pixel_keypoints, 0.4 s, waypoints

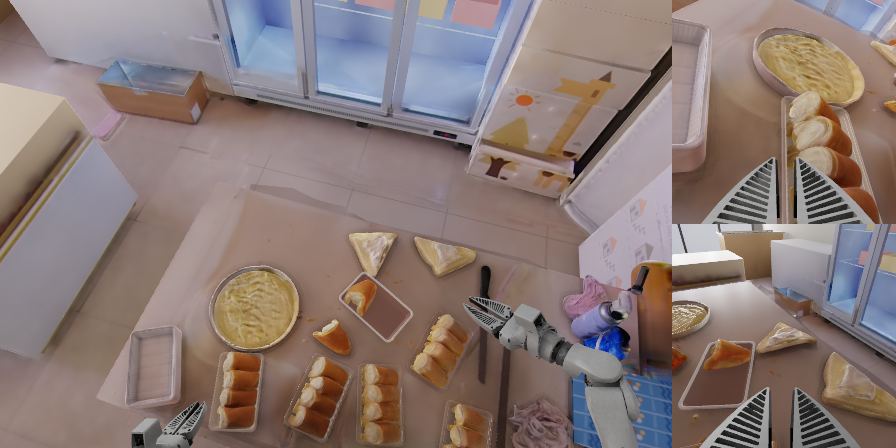R 370 221 1143, -60 -30 74, 72 -61 34, 19. L -363 488 1108, 26 -28 93, 95 -13 -30, 15. Camera 1294, 0 -49 -87

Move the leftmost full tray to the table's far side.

R674651500629629499639612501 L351827547381778543373778541
